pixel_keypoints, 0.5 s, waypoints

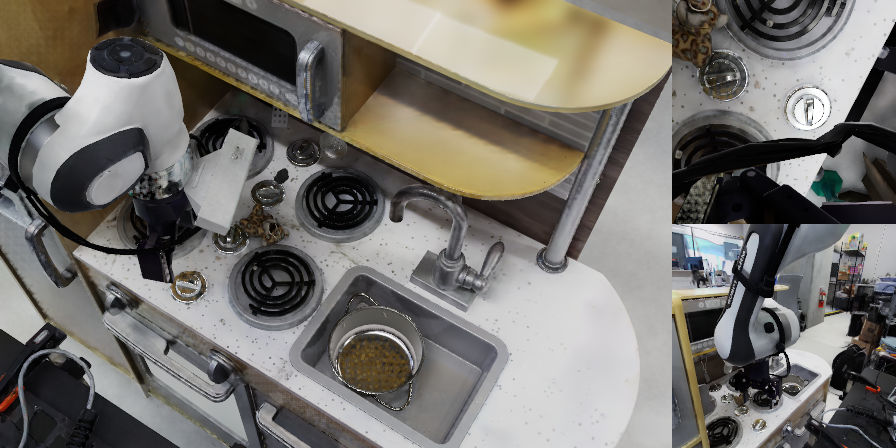R -207 37 1042, -2 58 81, -18 80 -57, 81. Camera 990, 0 -55 -84

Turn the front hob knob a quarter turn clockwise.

R334487535353540519341592544
